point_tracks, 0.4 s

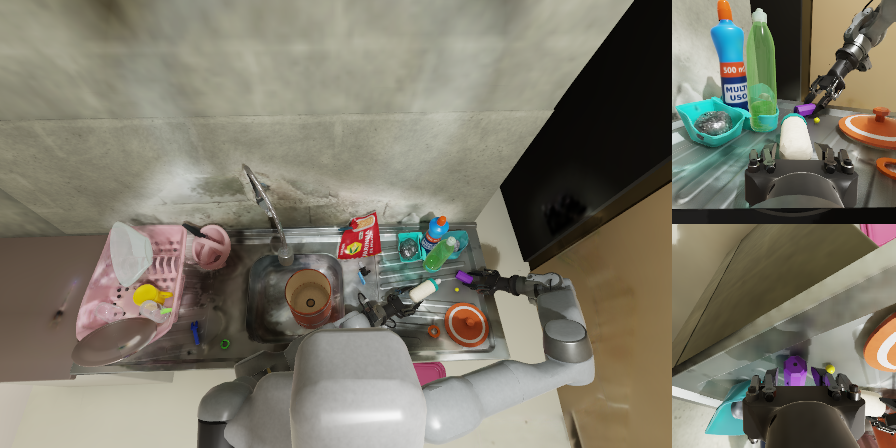R 513 214 1295, -61 0 79, -53 75 -40, 52. L 304 267 1255, 84 -32 45, 50 77 -40, 62. Camera 1378, 1 -47 -88
0: (498.3, 283.3, 1.200)
1: (471.0, 271.5, 1.310)
2: (464.2, 286.5, 1.281)
10: (392.4, 308.3, 1.201)
11: (423.2, 304.0, 1.238)
12: (410.1, 285.6, 1.271)

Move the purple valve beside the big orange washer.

0: (499.4, 283.6, 1.197)
1: (472.1, 271.2, 1.307)
2: (464.9, 287.3, 1.276)
10: (391.6, 308.8, 1.199)
11: (422.7, 304.9, 1.235)
12: (409.1, 285.6, 1.270)
